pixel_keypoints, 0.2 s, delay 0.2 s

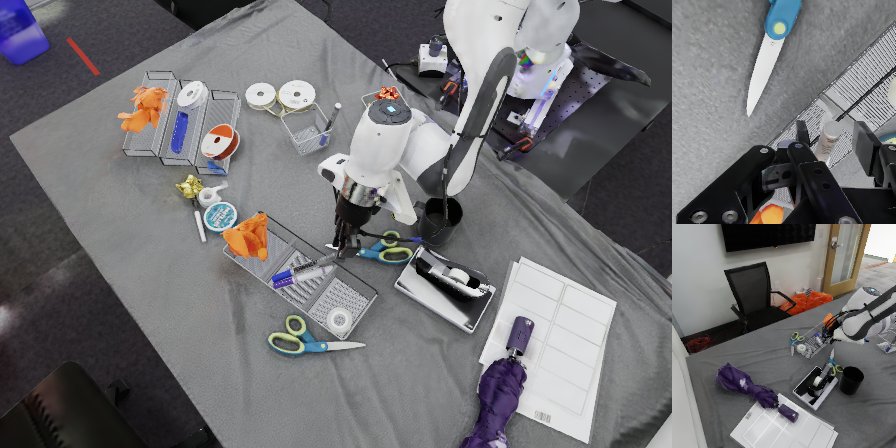R 8 55 945, -23 69 69, 12 72 -68, 38. Camera 950, 0 -45 -89

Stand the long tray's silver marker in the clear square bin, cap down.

R517485505501530501504559506
